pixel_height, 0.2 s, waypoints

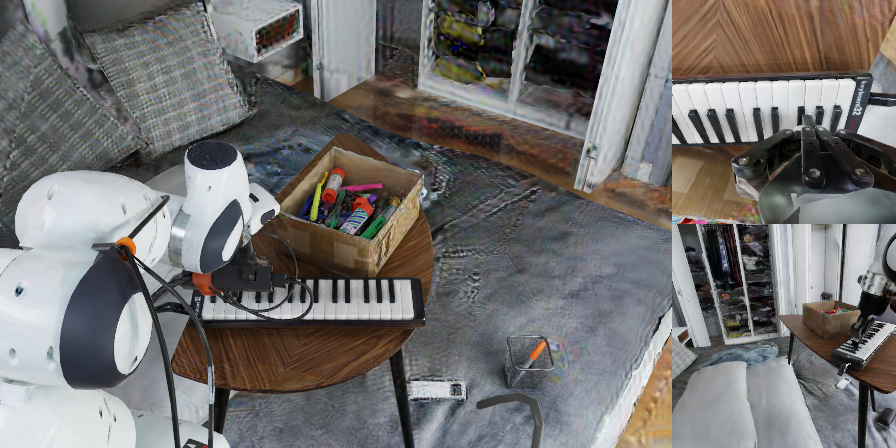R -172 924 909, -1 98 22, -100 -2 2, 0. Camera 980, 0 65 76, 100 0 0

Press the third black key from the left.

R240292051499498498500
